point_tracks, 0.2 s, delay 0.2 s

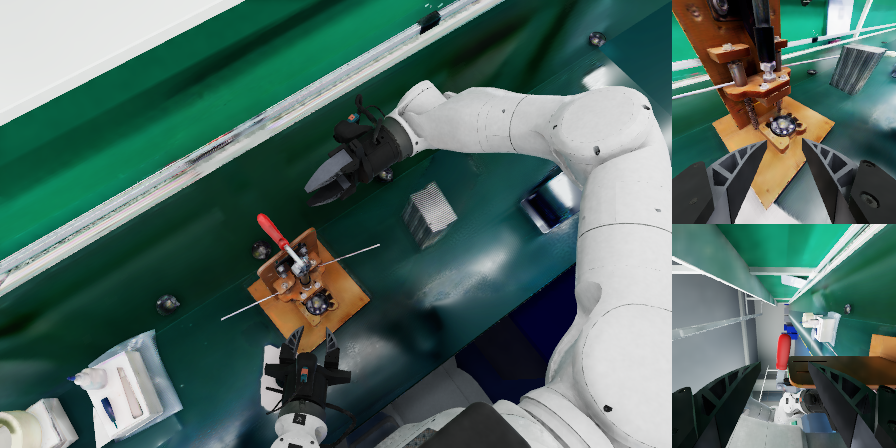R -34 -44 756, -81 56 -20, -1 33 95, 58. L -41 207 879, 7 -60 79, 100 8 -3, 52. Camera 975, 0 -33 -94
0: (373.4, 158.0, 0.780)
1: (314.3, 187.4, 0.720)
2: (316.0, 205.5, 0.793)
10: (306.5, 389.2, 0.783)
11: (333.1, 334.6, 0.878)
12: (295.2, 331.4, 0.880)

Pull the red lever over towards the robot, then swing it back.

0: (352.5, 170.1, 0.773)
1: (291.5, 201.0, 0.711)
2: (294.9, 218.0, 0.785)
10: (306.0, 389.6, 0.783)
11: (332.4, 334.9, 0.877)
12: (294.8, 331.7, 0.879)
